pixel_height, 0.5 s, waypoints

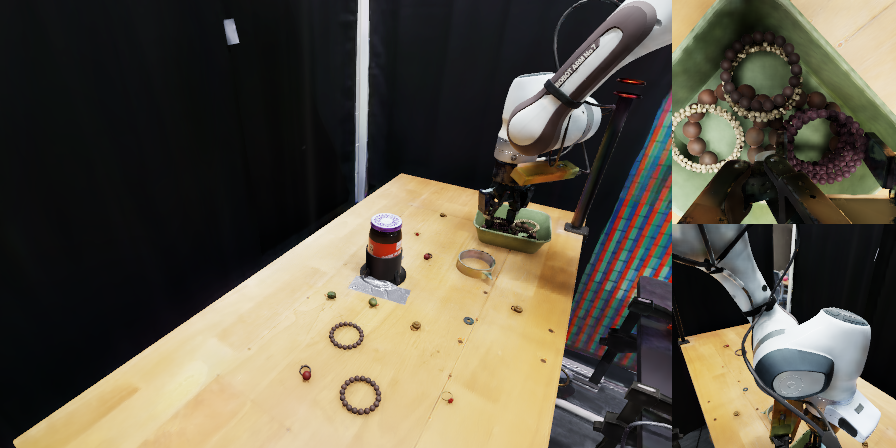R 410 430 757, 2 100 1, -97 2 -26, 59. Camera 484, 0 50 87, 100 1 0

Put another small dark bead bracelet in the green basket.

R497222051499499502460
